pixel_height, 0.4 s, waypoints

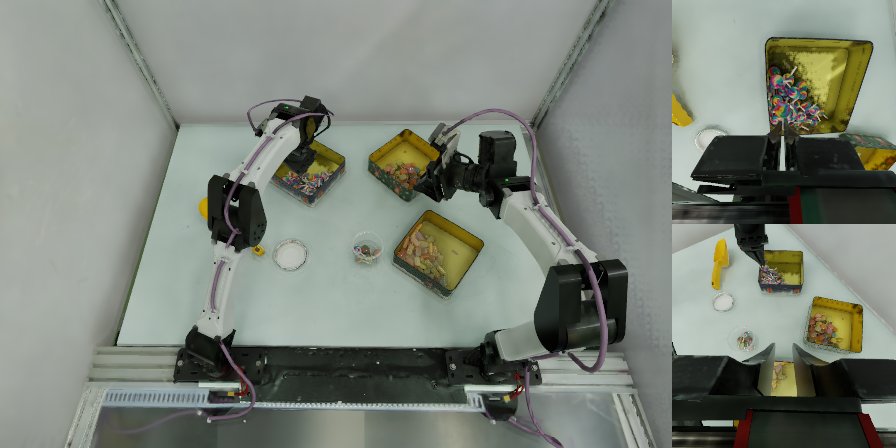R 176 740 550, -75 42 51, 57 2 82, 28. L -123 846 665, -29 90 32, 59 -9 80, 3. Camera 951, -2 86 51, 100 3 0

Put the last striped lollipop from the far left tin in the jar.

R421181211500500500501 L306174131500500498497
